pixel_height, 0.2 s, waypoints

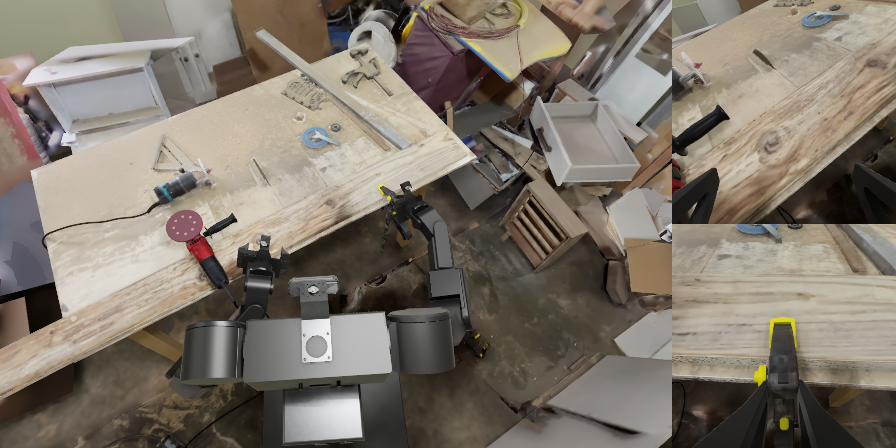R 181 1163 755, -46 48 75, 85 0 52, 20. L -234 1060 519, -7 48 87, 97 22 -4, 96. Camera 1214, -2 87 49, 100 2 0

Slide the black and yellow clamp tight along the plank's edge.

R404194061501499501480 L258252152498488497501
